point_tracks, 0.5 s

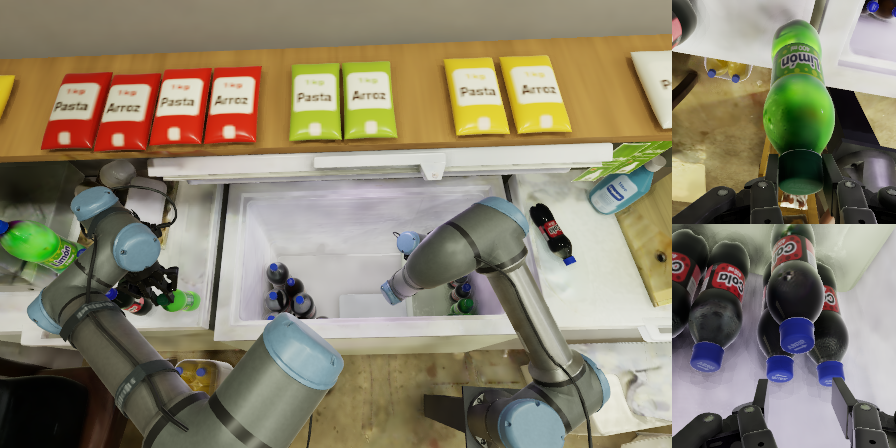R 424 100 1448, 64 14 76, -29 -87 40, 46. L -416 180 918, 11 72 69, 98 -21 6, 31. Camera 1634, -3 -39 -92
0: (433.6, 247.4, 1.357)
1: (451.0, 258.0, 1.435)
2: (444.0, 242.5, 1.461)
10: (140.3, 267.0, 0.835)
11: (174.1, 296.5, 0.919)
12: (153.1, 301.1, 0.917)

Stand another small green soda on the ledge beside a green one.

0: (447.3, 241.5, 1.273)
1: (460.2, 250.6, 1.368)
2: (444.0, 236.5, 1.396)
10: (182.1, 269.1, 0.851)
11: (212.8, 295.8, 0.937)
12: (197.3, 301.7, 0.933)
